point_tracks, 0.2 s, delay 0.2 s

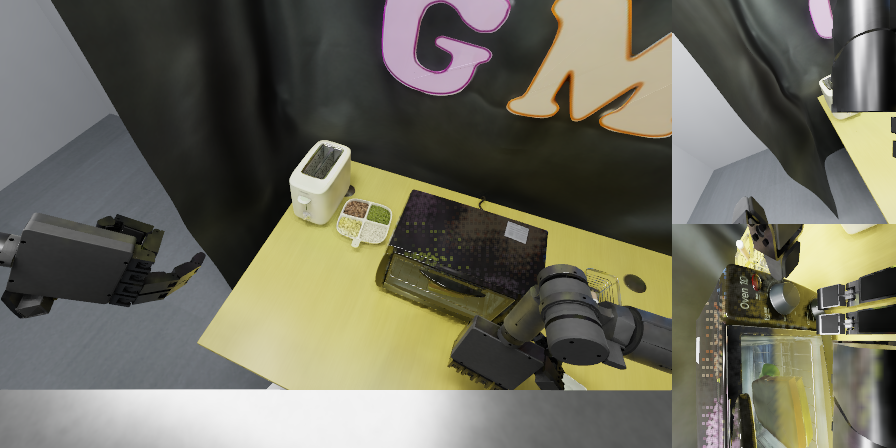R 394 241 704, 59 -40 70, 67 -24 -70, 45, tips -107 -45 147, -122 -91 146, -103 -113 148, -51 -80 41, -34 -101 42. L -400 29 581, -29 -53 80, 96 -21 20, 163, tips -105 6 160, -199 182 118, -177 207 118, -47 84 40, -29 104 40. Base. Camera 850, 0 -59 -81
0: (502.7, 372.7, 0.620)
1: (499.8, 333.4, 0.727)
2: (531.3, 333.3, 0.681)
3: (-0.107, -0.045, 0.147)
4: (-0.122, -0.091, 0.146)
5: (-0.103, -0.113, 0.148)
6: (-0.051, -0.080, 0.041)
7: (-0.034, -0.101, 0.042)
10: (95.4, 285.5, 0.486)
11: (169.4, 229.2, 0.600)
12: (59.2, 251.7, 0.563)
13: (-0.105, 0.006, 0.160)
14: (-0.199, 0.182, 0.118)
15: (-0.177, 0.207, 0.118)
16: (-0.047, 0.084, 0.040)
17: (-0.029, 0.104, 0.040)
base: (0.000, 0.000, 0.000)

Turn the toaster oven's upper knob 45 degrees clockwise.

0: (502.9, 370.4, 0.623)
1: (500.5, 331.5, 0.729)
2: (530.7, 331.3, 0.685)
6: (-0.052, -0.080, 0.041)
7: (-0.035, -0.101, 0.042)
10: (95.3, 285.4, 0.486)
11: (169.2, 229.1, 0.600)
12: (59.5, 251.5, 0.563)
